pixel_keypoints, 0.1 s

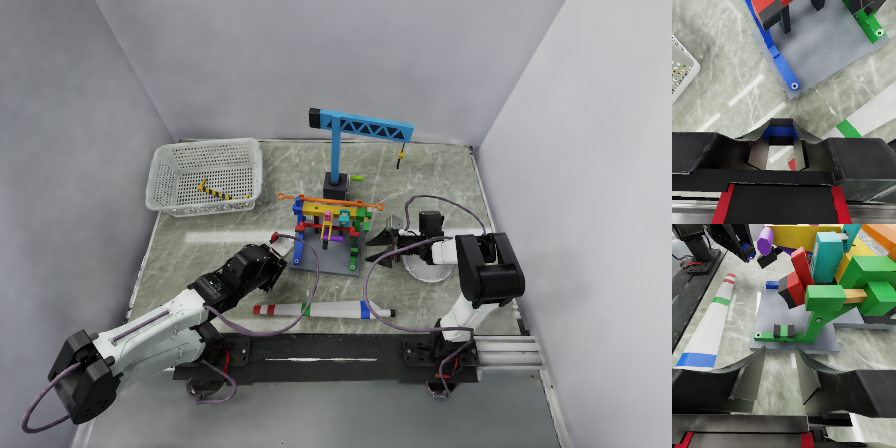R 100 80 985, -99 1 17, 8 -86 51, 48. L -174 125 924, 37 -24 90, 78 60 -17, 32. Camera 952, 2 -50 -86

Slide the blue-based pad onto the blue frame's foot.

R574540500533557498534523502 L421597510450561498445556493
